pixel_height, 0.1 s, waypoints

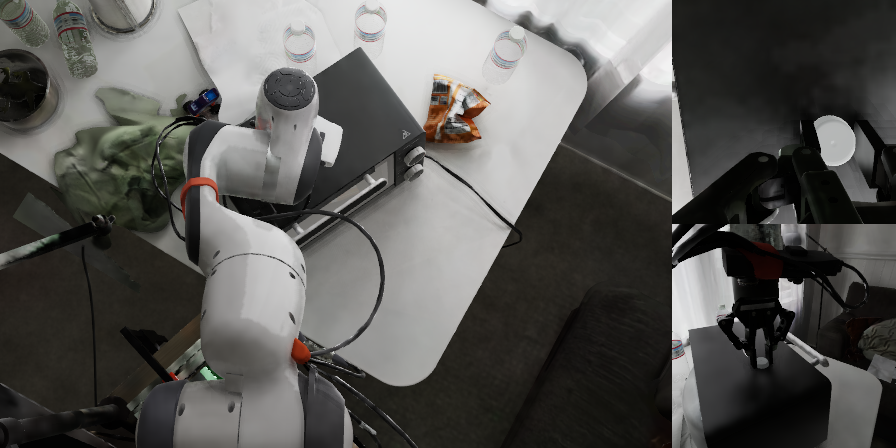R -104 1268 342, -11 99 -6, -52 -1 86, 27. Camera 1488, 0 98 19, 100 0 0

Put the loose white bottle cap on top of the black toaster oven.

R282168221500501497473
